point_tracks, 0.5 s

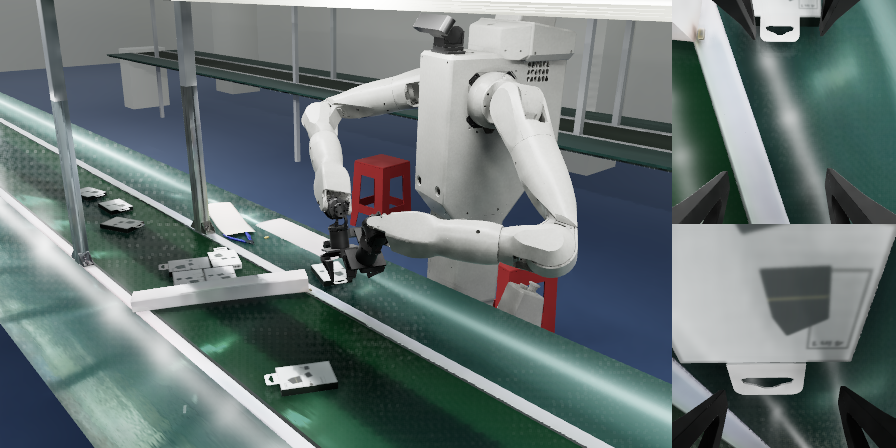R 22 160 2021, 10 99 12, 94 -13 32, 69. L 64 146 1867, -18 62 76, 94 -11 31, 59. Camera 879, 0 -94 -34
0: (339.3, 237.7, 2.007)
1: (329.5, 278.7, 2.006)
2: (356.8, 274.1, 2.035)
10: (368.1, 250.8, 1.775)
11: (371.8, 274.0, 1.879)
12: (345.6, 277.7, 1.854)

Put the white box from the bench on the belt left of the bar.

0: (332.2, 221.4, 1.992)
1: (319.4, 261.8, 2.000)
2: (348.7, 259.4, 2.017)
10: (360.9, 244.4, 1.816)
11: (364.7, 267.2, 1.920)
12: (339.1, 270.8, 1.895)
